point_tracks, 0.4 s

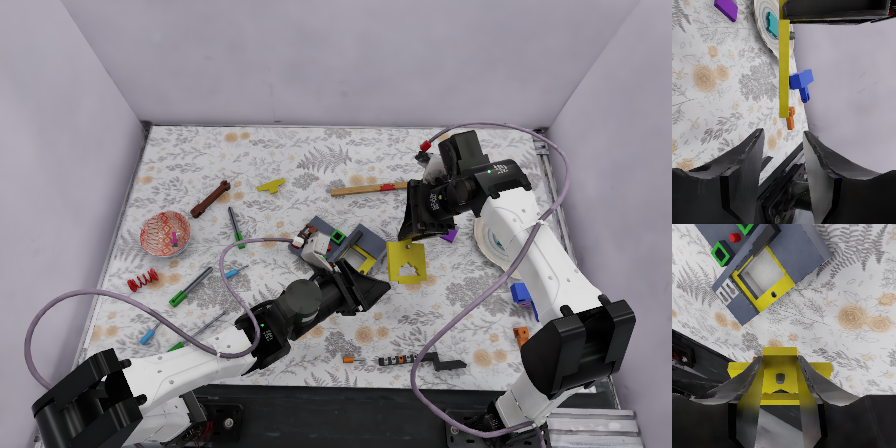R 144 18 797, -46 21 87, 89 6 45, 26. L 79 115 754, 75 -44 49, 45 -21 -87, 32. Camera 909, 0 -46 -89
0: (450.8, 220.0, 0.693)
1: (399.1, 232.3, 0.787)
2: (417.5, 233.5, 0.808)
10: (329.3, 320.3, 0.695)
11: (385.3, 283.7, 0.731)
12: (370.3, 285.7, 0.777)

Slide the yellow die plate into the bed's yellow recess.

0: (451.0, 220.4, 0.693)
1: (404.8, 233.3, 0.793)
2: (412.9, 233.8, 0.802)
10: (339.9, 309.8, 0.708)
11: (394.6, 274.4, 0.744)
12: (378.8, 276.8, 0.790)
